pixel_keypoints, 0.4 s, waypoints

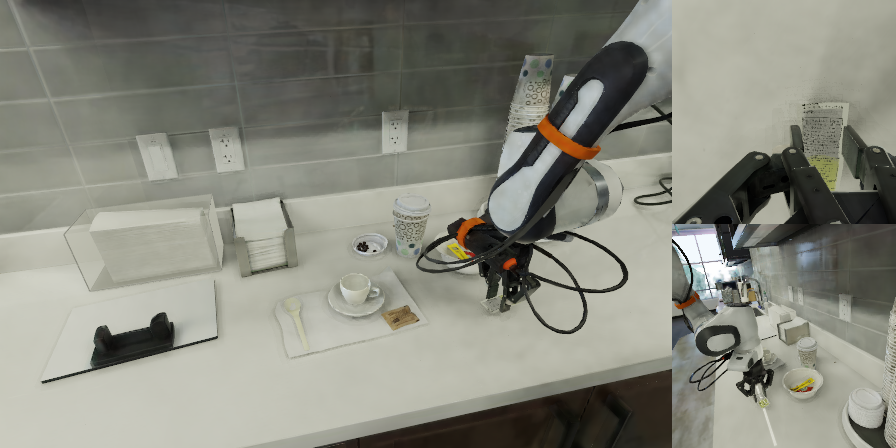R 325 152 732, 4 87 49, -36 -44 82, 34. Camera 527, -5 -88 -48

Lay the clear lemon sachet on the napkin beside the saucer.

R597537418594623441589614405
